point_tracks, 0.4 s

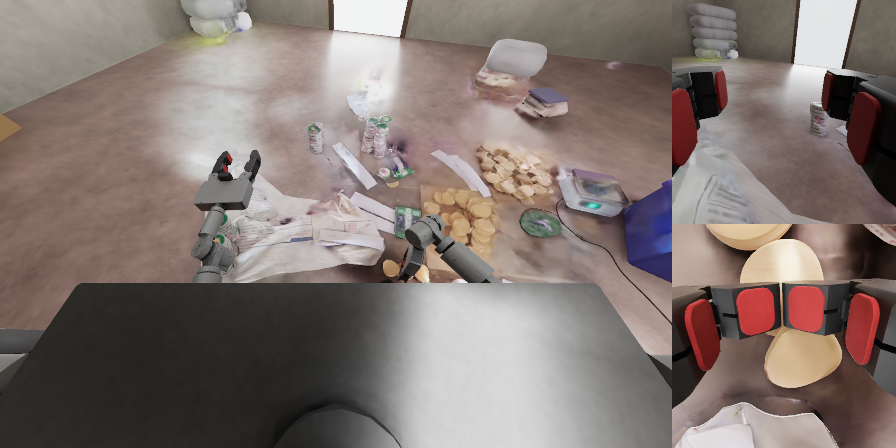R 351 241 979, 7 55 83, -42 78 -48, 1. L -410 -296 820, 0 -83 56, 100 0 0, 106. Base. Camera 968, 0 -51 -86
0: (409.1, 261.5, 0.879)
1: (403.8, 268.5, 0.984)
2: (402.8, 272.1, 0.974)
10: (233.6, 174.8, 0.752)
11: (256.4, 156.1, 0.820)
12: (227.5, 156.1, 0.820)
base: (0.000, 0.000, 0.000)

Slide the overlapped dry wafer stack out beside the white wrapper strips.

0: (408.7, 261.3, 0.879)
1: (403.2, 268.2, 0.984)
2: (402.2, 271.6, 0.975)
10: (233.6, 174.9, 0.753)
11: (256.4, 156.1, 0.820)
12: (227.5, 156.1, 0.820)
base: (0.000, 0.000, -0.001)
